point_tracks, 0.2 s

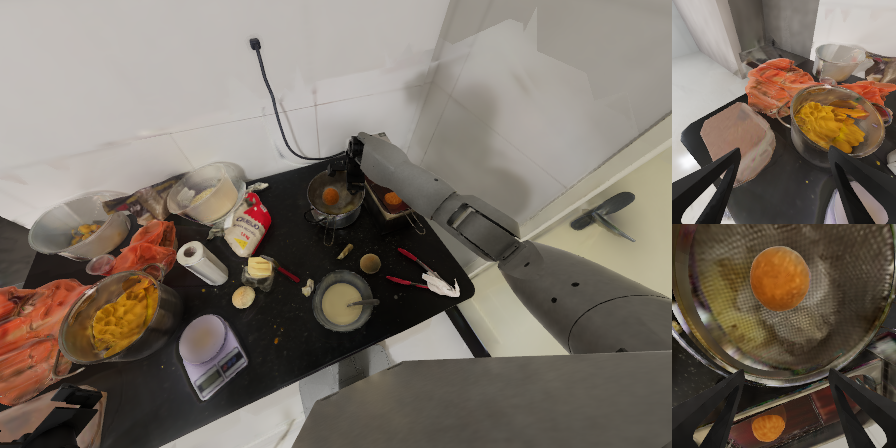R 67 -164 892, -7 41 91, -2 -91 41, 87. L -560 365 415, -83 -10 56, 42 -76 49, 89. Base. Head -20 58. Camera 834, 0 -54 -84
0: (356.7, 165.1, 0.782)
1: (352.9, 195.4, 0.870)
2: (351.6, 173.6, 0.913)
10: (49.6, 458.3, 0.348)
11: (73.0, 382.5, 0.441)
12: (11.0, 450.7, 0.388)
base: (0.000, 0.000, 0.000)
head: (-0.348, 1.005)

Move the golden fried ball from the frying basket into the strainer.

0: (367.7, 163.3, 0.774)
1: (363.0, 195.1, 0.856)
2: (361.2, 173.2, 0.905)
10: (49.6, 458.2, 0.348)
11: (73.1, 382.5, 0.442)
12: (11.2, 450.7, 0.388)
base: (0.000, 0.000, -0.001)
head: (-0.348, 1.006)
